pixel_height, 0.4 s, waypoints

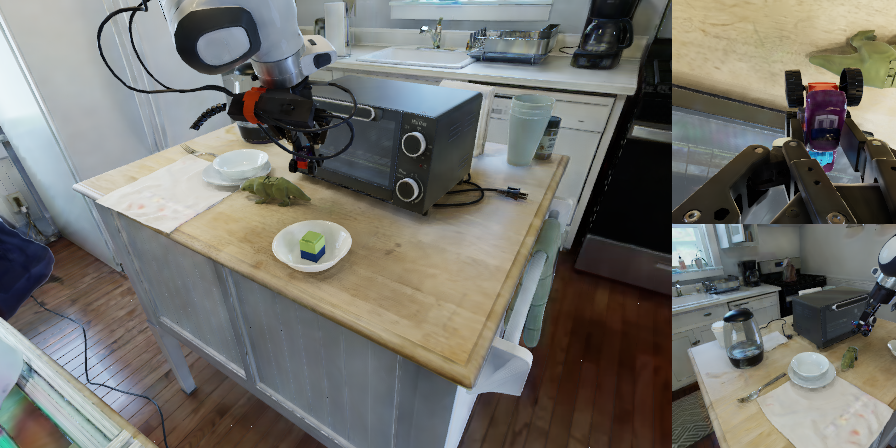R -70 284 704, 12 93 35, -93 -1 35, 34. Camera 413, -2 55 84, 100 4 0

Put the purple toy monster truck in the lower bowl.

R257137122500500498466
